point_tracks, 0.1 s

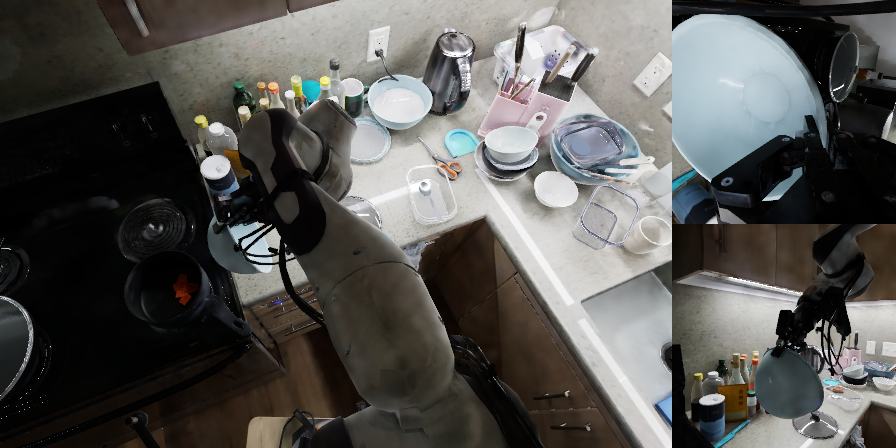R -232 7 777, -69 57 44, -60 -11 -79, 6. Camera 1211, 0 -46 -89
0: (257.1, 191.7, 0.724)
1: (226.6, 228.4, 0.788)
2: (215.8, 227.0, 0.767)

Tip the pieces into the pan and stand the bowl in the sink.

0: (296.7, 193.6, 0.707)
1: (278.6, 230.4, 0.794)
2: (269.8, 231.1, 0.782)
